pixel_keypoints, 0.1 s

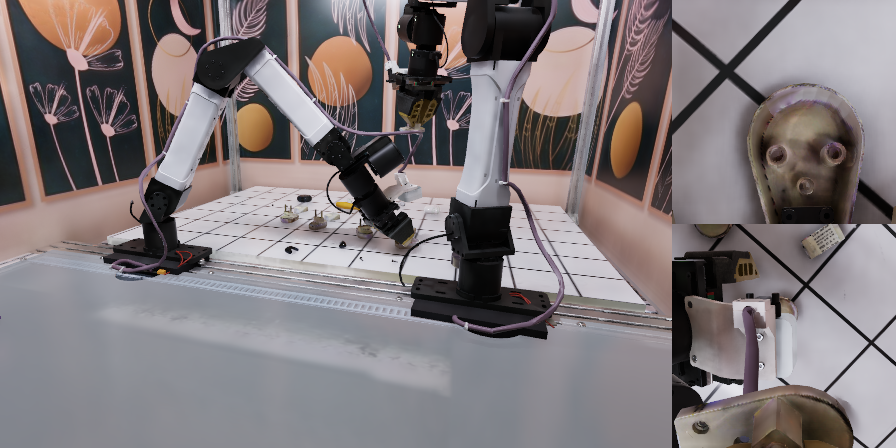R 163 -211 805, -5 88 47, 92 -14 37, 12. L 135 27 870, 56 70 45, 39 26 -88, 60. Camera 295, 0 -96 -28

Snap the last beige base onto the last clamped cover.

R588252500575347503583346497 L518430487557501477539485488
